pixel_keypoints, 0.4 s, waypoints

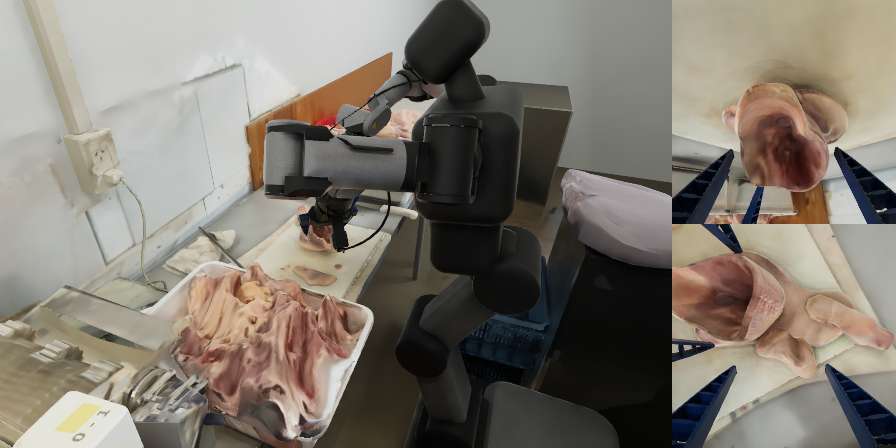R -7 -42 1262, -28 92 28, -60 -40 69, 91. L -35 13 1179, -17 50 85, -94 17 -29, 100. Camera 677, 0 -86 -52

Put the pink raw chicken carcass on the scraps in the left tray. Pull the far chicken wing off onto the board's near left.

R509431507509498502487476511 L494478511466517509508505510
